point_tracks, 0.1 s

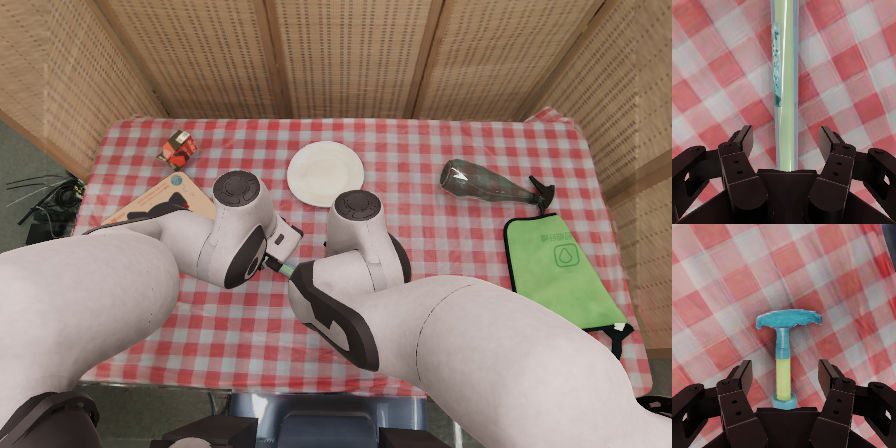R 17 152 810, -4 55 83, -49 71 -50, 59. L -158 69 850, -3 38 93, -53 78 -33, 60. Camera 885, 1 -36 -93
0: (347.7, 267.9, 0.711)
1: (352.2, 278.4, 0.830)
2: (335.1, 307.2, 0.791)
10: (259.7, 235.9, 0.739)
11: (257.8, 267.8, 0.836)
12: (278.1, 240.2, 0.863)

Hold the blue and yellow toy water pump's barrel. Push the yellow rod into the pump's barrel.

0: (347.9, 265.6, 0.644)
1: (352.4, 276.9, 0.764)
2: (333.4, 308.1, 0.725)
10: (248.3, 224.4, 0.677)
11: (249.1, 260.2, 0.775)
12: (270.4, 230.0, 0.801)
